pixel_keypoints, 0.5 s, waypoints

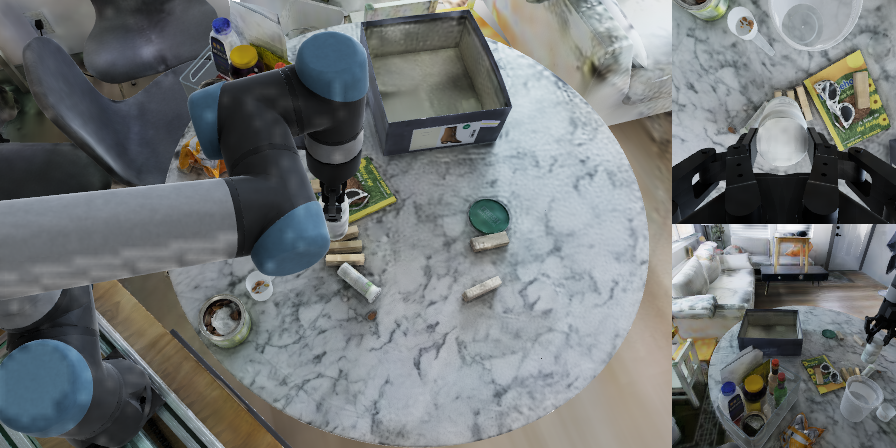R -3 -37 744, 0 45 89, 3 -89 45, 42. Camera 885, 0 -45 -89

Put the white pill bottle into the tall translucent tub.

R397345490411428504413410480
